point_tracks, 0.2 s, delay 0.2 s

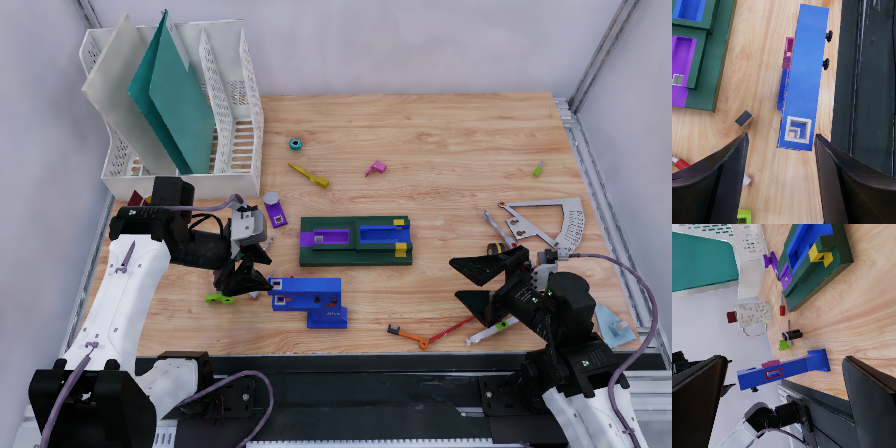R 227 97 868, -53 -49 69, 25 69 68, 83. L -118 80 817, 87 18 46, 14 80 -58, 44. Camera 920, -1 -53 -85
0: (514.6, 319.8, 0.785)
1: (459.8, 259.7, 0.833)
2: (464.2, 294.9, 0.903)
10: (195.3, 261.3, 0.762)
11: (267.6, 287.9, 0.799)
12: (265.5, 255.6, 0.835)

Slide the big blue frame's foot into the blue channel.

10: (200.5, 272.6, 0.800)
11: (270.8, 298.8, 0.808)
12: (274.1, 265.0, 0.841)
